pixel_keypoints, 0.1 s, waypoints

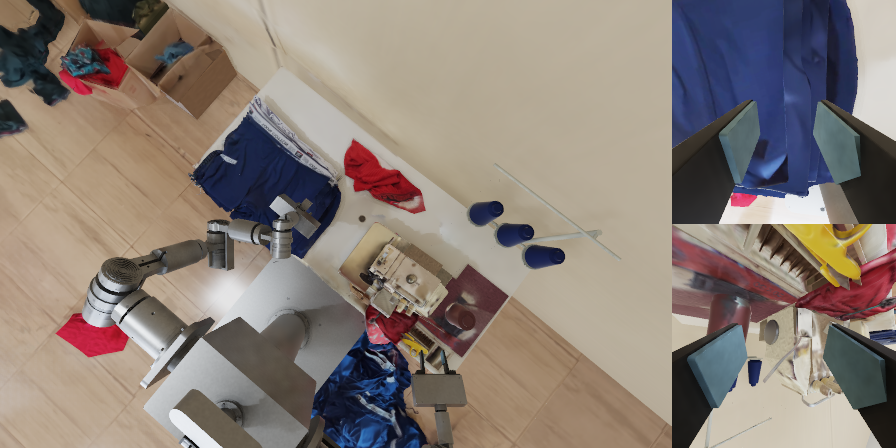R 314 429 1171, 1 -78 63, -100 0 2, 61. L -113 -43 1215, 9 -16 98, 77 64 3, 43. Camera 1308, 0 -11 -99

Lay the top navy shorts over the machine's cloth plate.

R610753496607693502586699501 L460489501475492501459471500
